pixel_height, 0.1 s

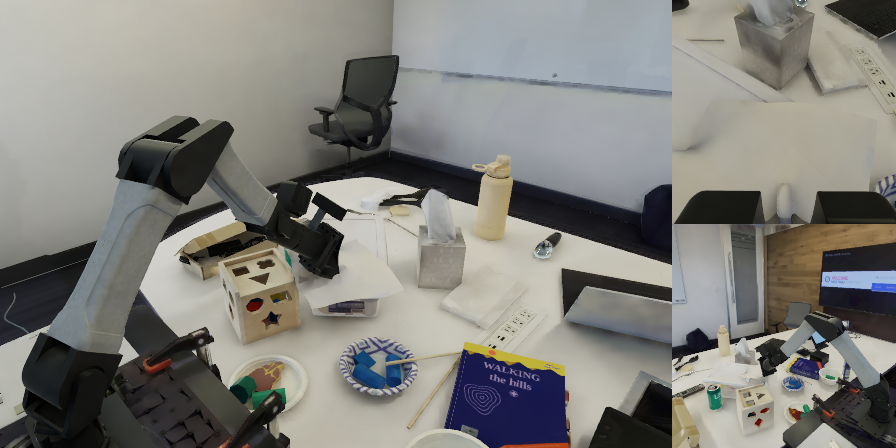R -15 524 796, 68 62 39, 51 -2 -86, 7. Camera 656, -1 45 90, 100 2 0

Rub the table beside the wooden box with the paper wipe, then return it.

R339263164507499494493
